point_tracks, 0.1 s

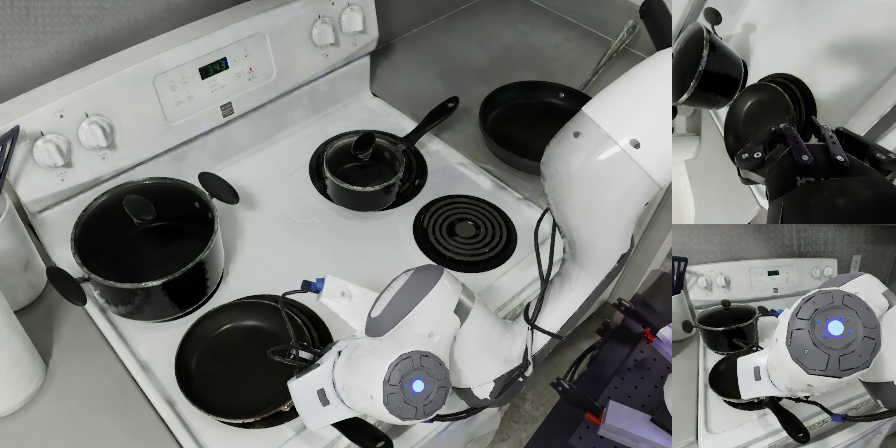R -26 202 951, -31 13 94, 89 39 24, 37. Camera 895, 0 -67 -75
0: (344.7, 368.3, 0.838)
1: (300.9, 355.2, 0.944)
2: (335.7, 368.1, 0.958)

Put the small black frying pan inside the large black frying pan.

0: (336.7, 371.8, 0.842)
1: (292.4, 359.6, 0.947)
2: (326.8, 372.6, 0.961)
